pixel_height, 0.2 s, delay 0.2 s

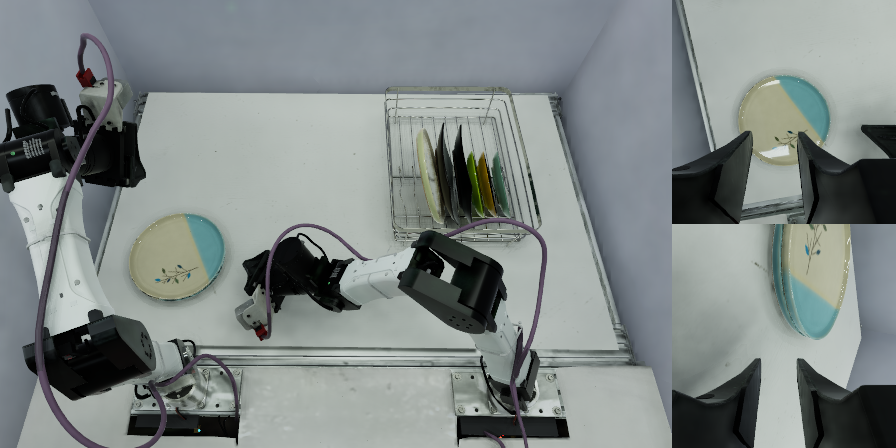R -180 905 394, -86 49 14, -41 -82 39, 28. L -355 654 476, 14 72 68, 98 0 -19, 36. Camera 962, 0 87 49, 100 0 0

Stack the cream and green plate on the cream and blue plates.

R273249119485538519501 L129168308500500500499
